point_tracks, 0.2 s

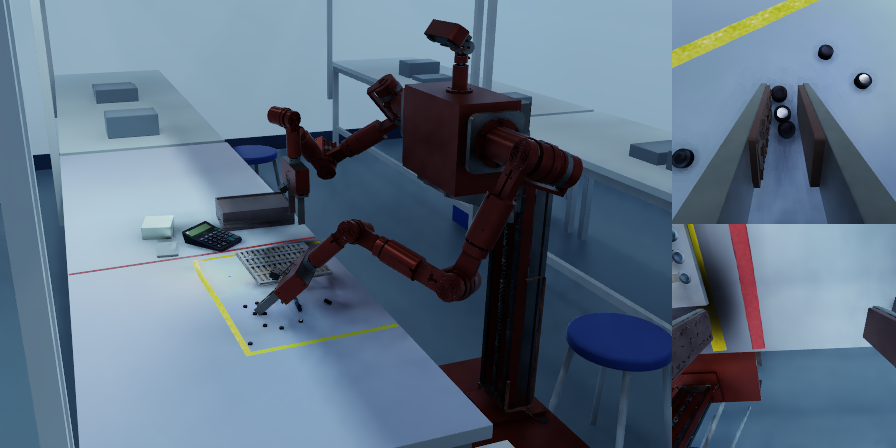R -122 -29 2317, 2 93 37, -32 -35 88, 94. L -182 204 1832, -70 62 36, 17 -34 92, 15. Camera 839, 0 -94 -34
0: (295.1, 177.8, 2.272)
1: (301.9, 221.0, 2.267)
2: (291.7, 208.5, 2.367)
10: (294.9, 278.2, 1.789)
11: (263.5, 304.3, 1.848)
12: (259.8, 310.6, 1.816)

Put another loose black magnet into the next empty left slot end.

0: (295.0, 177.7, 2.272)
1: (301.9, 220.9, 2.267)
2: (291.6, 208.5, 2.367)
10: (294.3, 278.3, 1.787)
11: (263.0, 304.1, 1.846)
12: (259.1, 310.5, 1.814)
